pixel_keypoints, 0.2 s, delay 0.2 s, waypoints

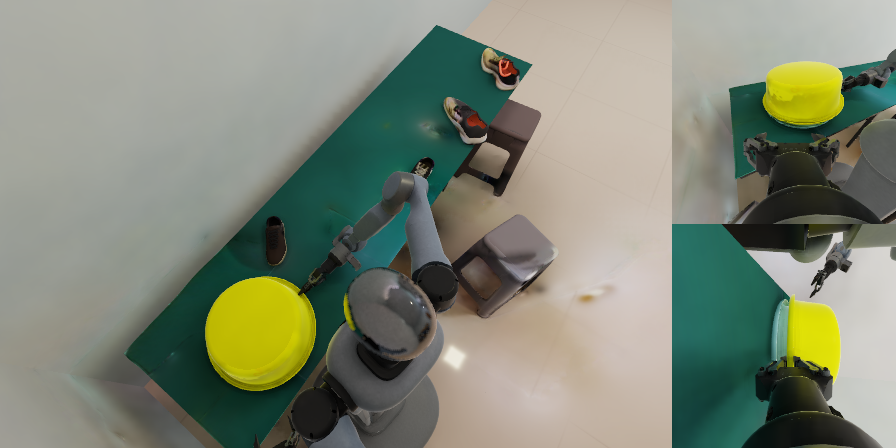R -133 263 1369, -71 69 -16, -14 -35 -92, 15. L -195 612 1106, -38 -34 86, 88 -41 23, 103. Camera 1388, 0 -48 -88

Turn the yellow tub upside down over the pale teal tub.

R489571508467606505466604515 L447849500455782500418815500
